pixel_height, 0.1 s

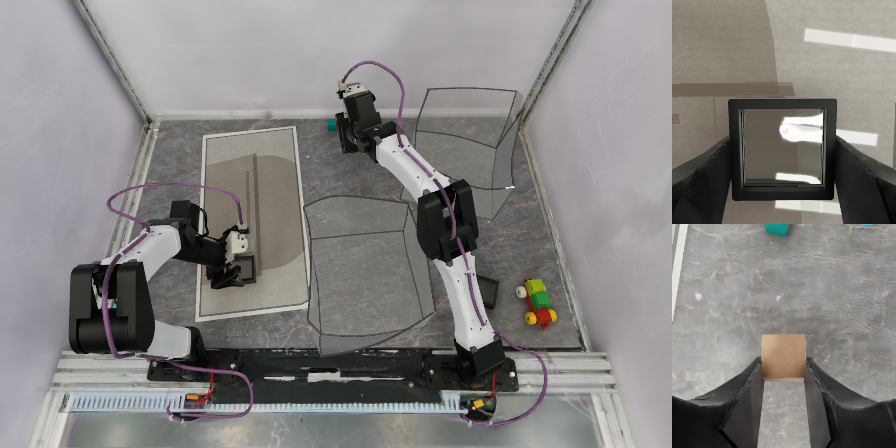R 30 856 732, -22 65 73, 96 1 28, 29. L -240 929 397, 69 72 8, 12 -1 -99, 68. Camera 966, -1 87 49, 100 1 0

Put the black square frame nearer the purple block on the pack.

R343152074493483496471 L242273030498500499459
